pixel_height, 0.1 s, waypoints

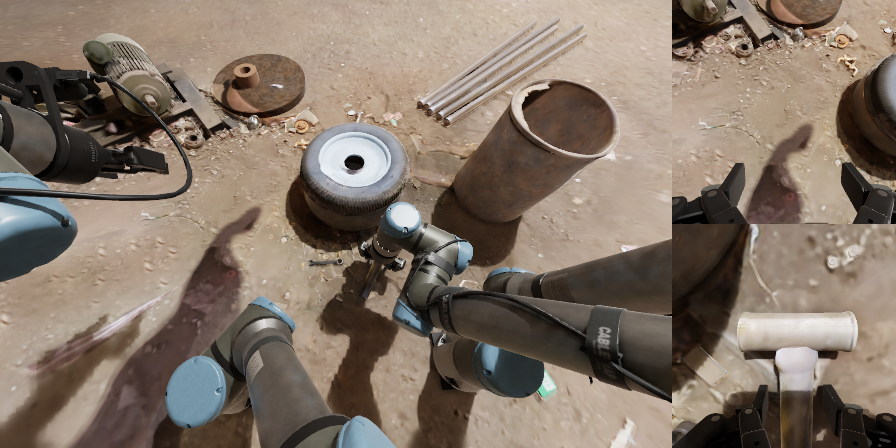R 125 759 227, 0 100 0, 89 0 -45, 53. L -359 356 282, -4 88 48, 100 -1 10, 88. Camera 772, -1 90 44, 100 1 0

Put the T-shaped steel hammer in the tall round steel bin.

R377264013501501499460
